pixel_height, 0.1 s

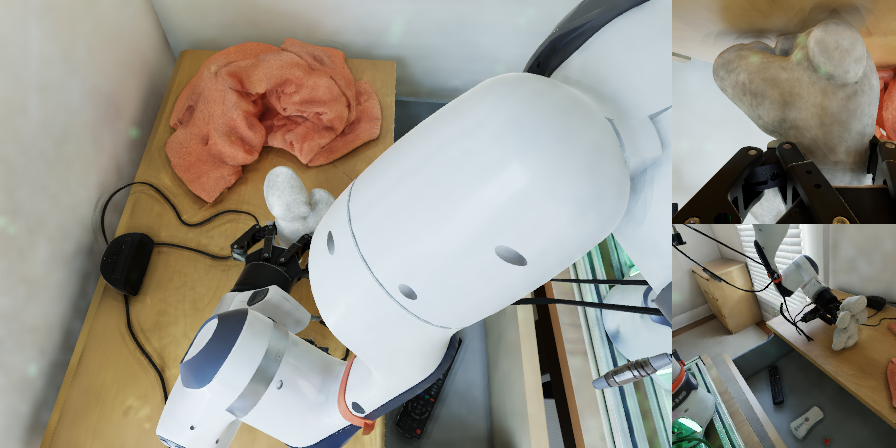R -66 598 311, 26 29 92, -96 0 27, 44. Camera 671, 0 89 46, 100 0 0

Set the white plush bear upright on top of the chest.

R295223069499500500460
